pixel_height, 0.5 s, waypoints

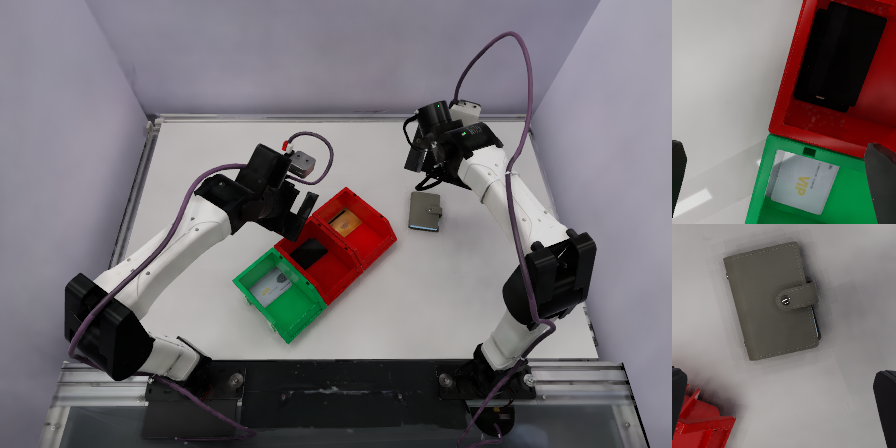R 229 734 563, 27 76 59, 92 -2 -40, 86. L -117 761 464, 23 82 53, 86 8 -50, 86. Camera 948, 0 86 51, 100 0 0

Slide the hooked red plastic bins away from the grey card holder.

R443171220501502500500 L293217175489519500500
